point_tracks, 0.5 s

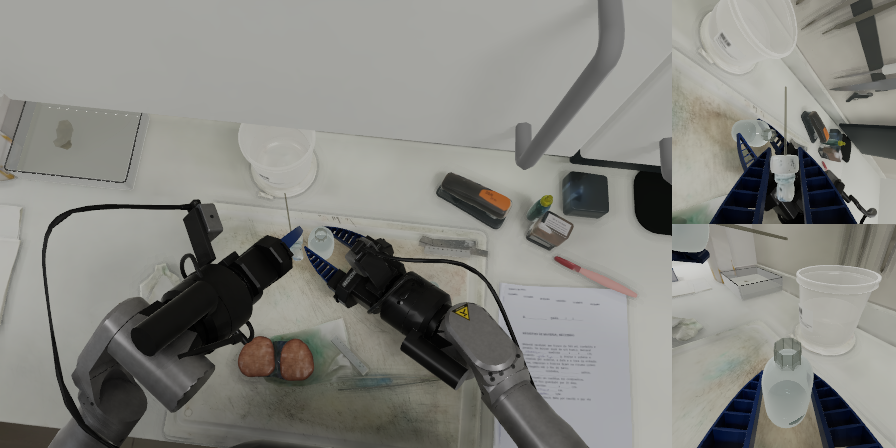R -26 31 958, -75 -49 45, 63 -74 24, 42. L -64 23 834, 48 -43 76, 59 -48 -64, 27. Camera 986, 0 -30 -95
0: (376.0, 281.4, 0.904)
1: (308.3, 256.6, 0.950)
2: (331.8, 229.2, 0.965)
10: (241.4, 281.1, 0.742)
11: (300.6, 232.1, 0.819)
12: (283.1, 246.9, 0.849)

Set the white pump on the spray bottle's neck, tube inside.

0: (372.9, 284.8, 0.919)
1: (306.0, 263.0, 0.964)
2: (323.1, 239.2, 0.977)
10: (241.6, 280.3, 0.742)
11: (292.9, 229.4, 0.824)
12: (290.6, 248.2, 0.843)
